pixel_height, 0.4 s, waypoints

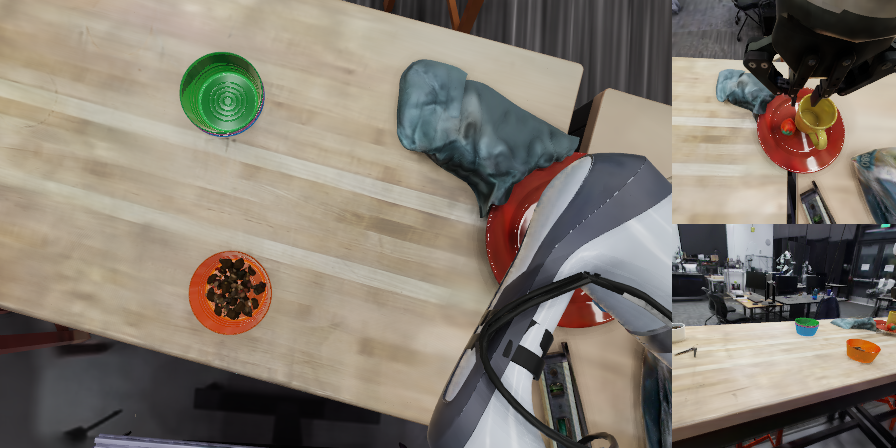R 333 663 31, 4 100 1, 97 -4 -25, 32. Camera 823, 0 100 5, 100 0 0

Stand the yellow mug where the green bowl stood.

R587227095498500501501
